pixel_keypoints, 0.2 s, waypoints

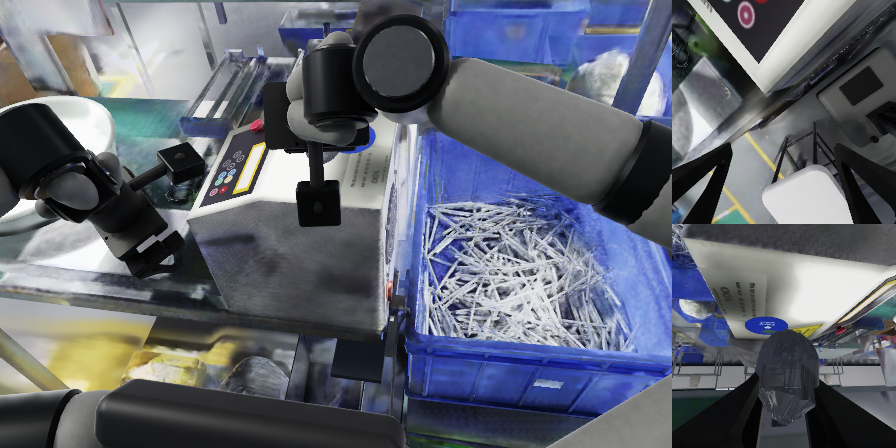R -13 -110 585, 7 -3 100, -100 3 7, 29. L -232 22 660, 15 41 90, 64 65 -41, 89. Camera 745, -9 -66 -75

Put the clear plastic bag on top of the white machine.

R477343520496359516479360513 L270462500342566501303486499
